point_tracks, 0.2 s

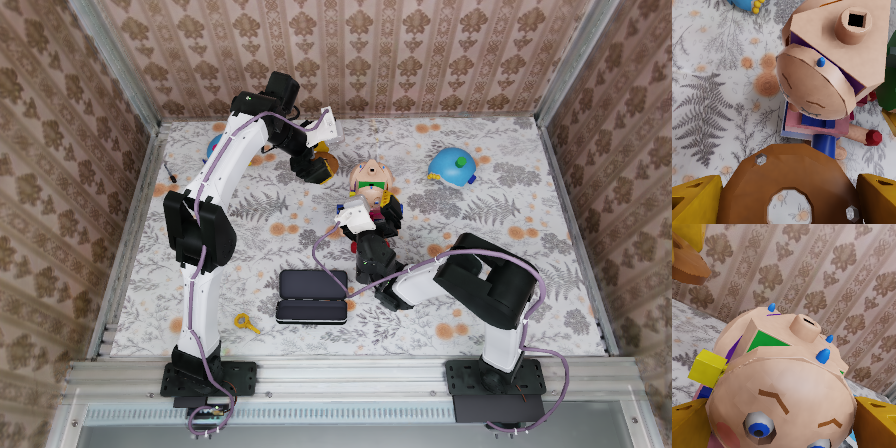R 77 -53 932, 5 -87 50, 85 -23 -47, 70. L -22 -140 945, 65 30 70, 15 85 -51, 67. Camera 958, -3 -49 -87
0: (370.2, 248.4, 0.872)
1: (352.9, 205.1, 0.953)
2: (388.9, 194.9, 0.911)
10: (287.6, 137.9, 0.861)
11: (329.0, 177.1, 0.923)
12: (323.5, 147.2, 0.967)

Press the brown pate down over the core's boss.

0: (370.2, 248.4, 0.872)
1: (360.8, 202.9, 0.943)
2: (380.4, 197.3, 0.920)
10: (286.3, 136.9, 0.852)
11: (330.5, 169.7, 0.911)
12: (330.0, 153.0, 0.935)
